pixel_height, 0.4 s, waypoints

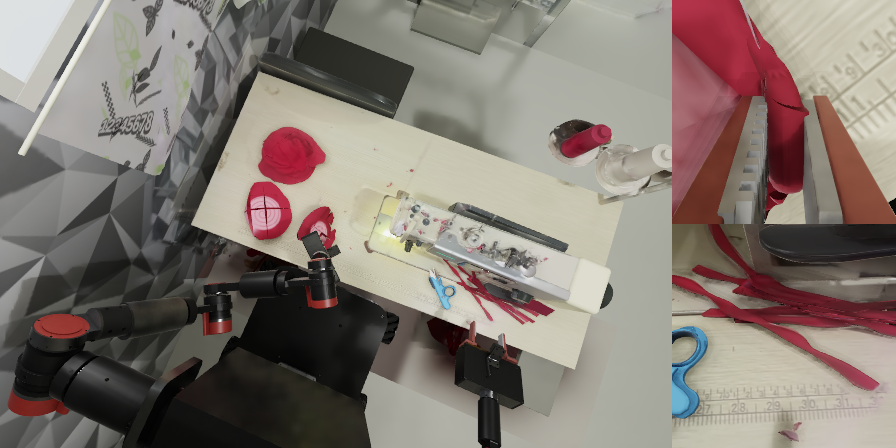R 386 905 -160, 30 63 72, 92 1 -39, 70. L -44 1016 40, -3 99 10, 43 10 -90, 9. Camera 1044, 0 99 13, 100 0 0

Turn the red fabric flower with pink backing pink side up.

R487333139 L321256028500500500515
